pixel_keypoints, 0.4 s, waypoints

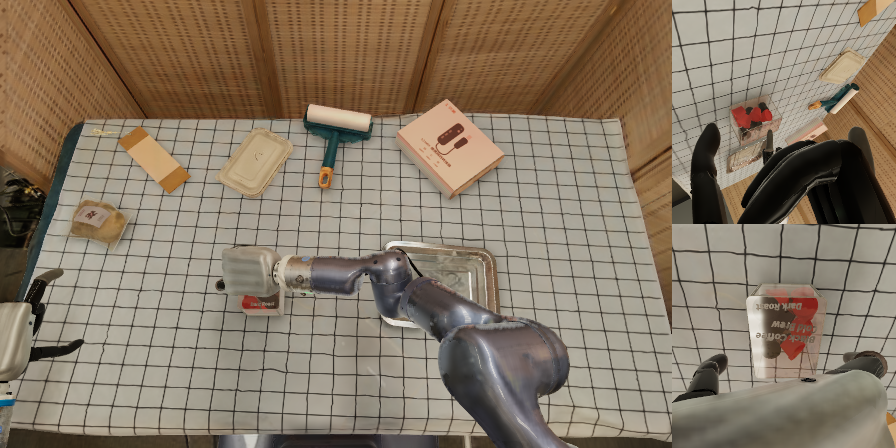R -148 97 765, -1 24 97, -100 1 -1, 106, tips -3 66 143, -4 161 140, -23 81 103, -33 82 79, -50 83 72. L -440 139 656, 53 -23 82, -21 -97 -14, 103, tips 23 64 141, 30 156 143, 35 78 87, 45 82 71, 57 84 57. Camera 857, 1 -37 -93

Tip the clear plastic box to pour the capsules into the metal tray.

R414572550458583542395583542
